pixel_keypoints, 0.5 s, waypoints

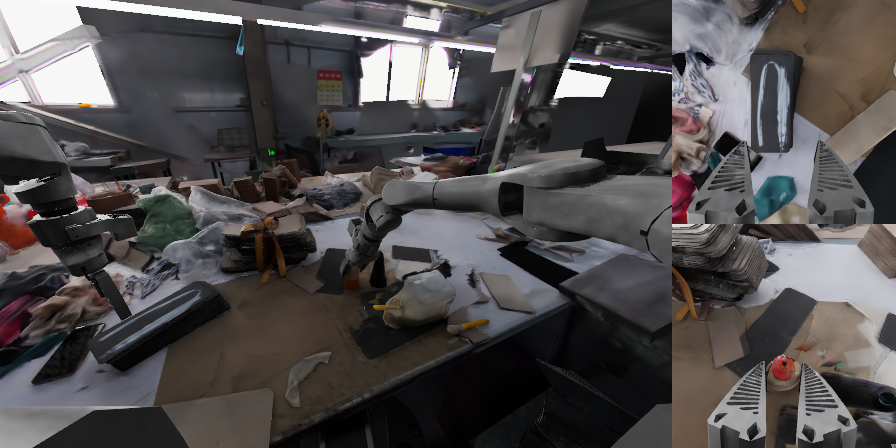R 57 172 842, -18 60 78, 92 -17 34, 61. L -531 190 551, 1 90 44, 84 23 -49, 119. Base. Camera 587, 0 -90 -45

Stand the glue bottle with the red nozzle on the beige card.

R523539484507567490521562479 L256556500292637496269600503 B500500500
